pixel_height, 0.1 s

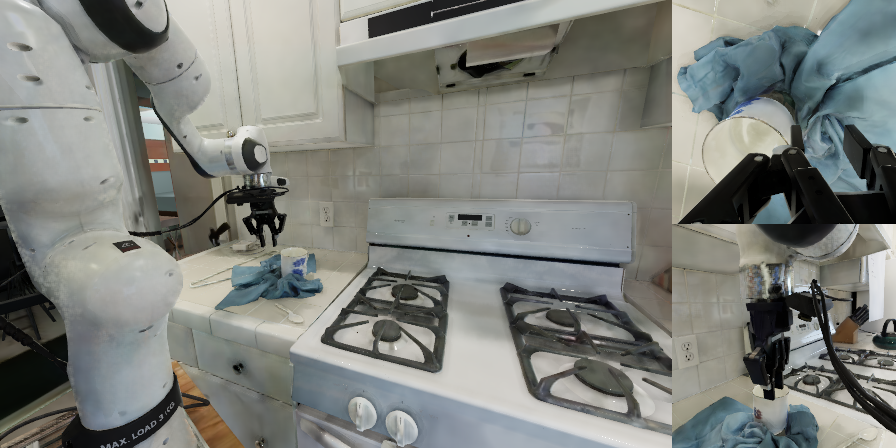R -222 243 825, 6 100 1, -99 6 13, 32. Camera 396, -1 22 97, 100 4 0

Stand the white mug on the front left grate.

R282244146508527503499
